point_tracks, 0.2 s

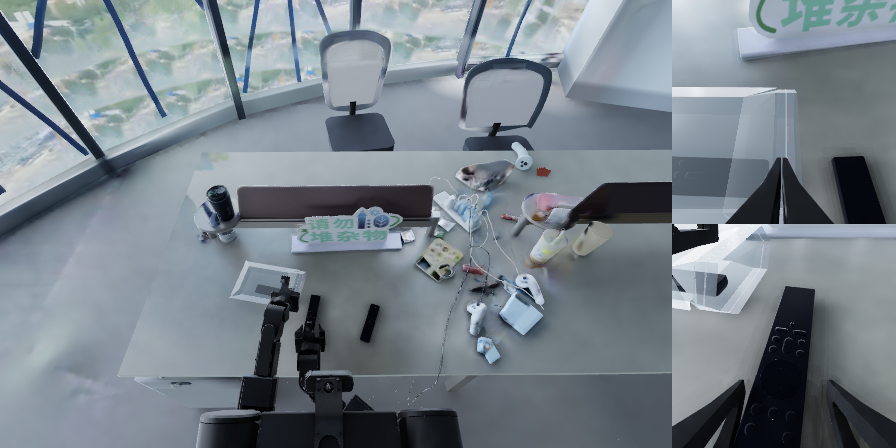R -94 389 1214, -3 -42 91, 100 -3 2, 61. L -167 255 1239, 19 -27 94, 98 13 -16, 1. Camera 1211, 0 -62 -79
0: (309.5, 352.5, 1.106)
1: (300.0, 327.9, 1.213)
2: (321.6, 327.1, 1.215)
10: (281.5, 306.8, 1.126)
11: (295.1, 291.1, 1.238)
12: (289.9, 290.2, 1.241)

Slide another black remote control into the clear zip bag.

0: (308.7, 353.1, 1.104)
1: (304.7, 328.3, 1.212)
2: (314.8, 327.8, 1.214)
10: (282.4, 306.9, 1.127)
11: (295.9, 291.2, 1.238)
12: (290.9, 290.4, 1.241)
